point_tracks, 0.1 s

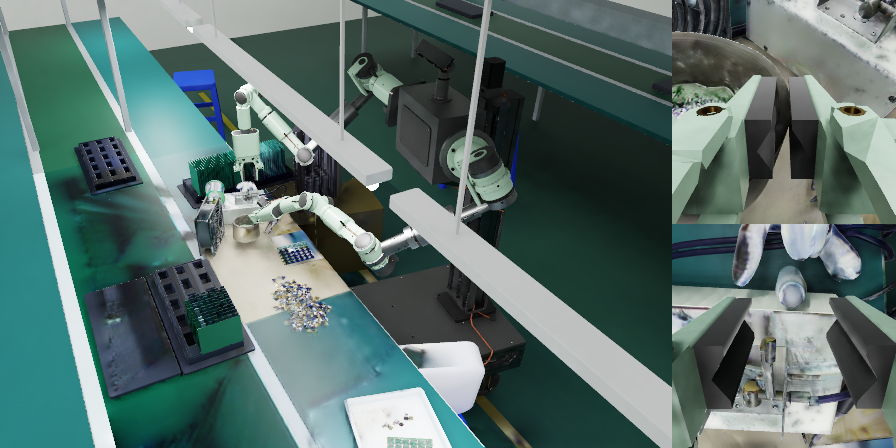R -338 -183 2311, 0 82 57, 97 -14 20, 37. L -295 -30 2133, -60 13 79, 61 -57 56, 6. Camera 1282, 0 -83 -56
0: (246.9, 149.7, 2.243)
1: (242.2, 178.0, 2.305)
2: (256.8, 176.3, 2.317)
10: (271.2, 210.7, 2.039)
11: (256.6, 213.7, 2.141)
12: (251.7, 217.7, 2.126)

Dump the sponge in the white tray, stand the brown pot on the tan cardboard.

0: (247.0, 149.7, 2.243)
1: (241.9, 178.1, 2.305)
2: (257.0, 176.3, 2.317)
10: (271.6, 211.4, 2.038)
11: (256.4, 214.5, 2.138)
12: (252.6, 217.6, 2.127)
